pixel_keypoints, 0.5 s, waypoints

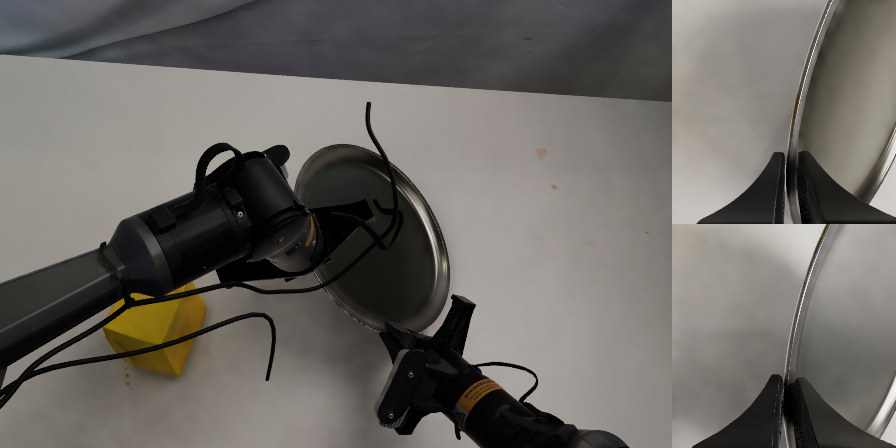R 67 129 679, -50 -36 79, 39 -90 -16, 5. L -32 36 644, 12 23 97, 91 -42 -2, 5. Camera 734, 0 -52 -85

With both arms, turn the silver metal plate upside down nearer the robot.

R624735478549643468557621467 L438483444477506454461519457
